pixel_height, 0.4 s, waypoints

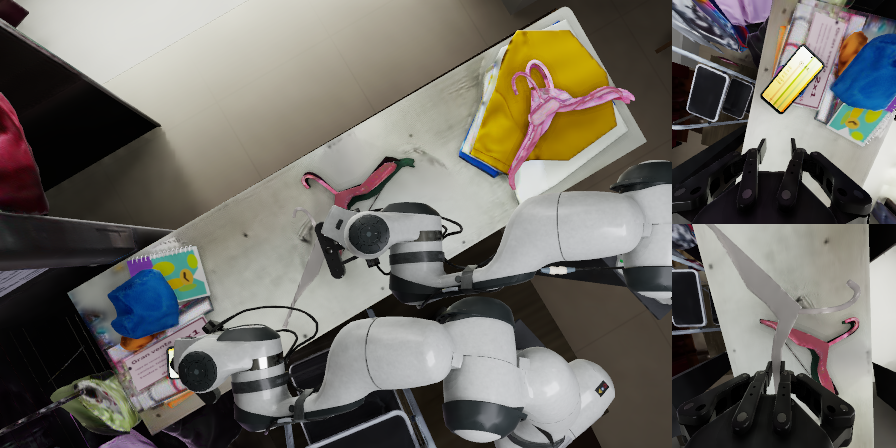R 58 1350 23, 0 100 0, -35 0 94, 17. L -230 1336 -209, 0 100 -1, -71 1 71, 44. Camera 1472, 0 100 4, 100 0 0

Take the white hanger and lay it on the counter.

R363239122500500500483 L281320158501449502499
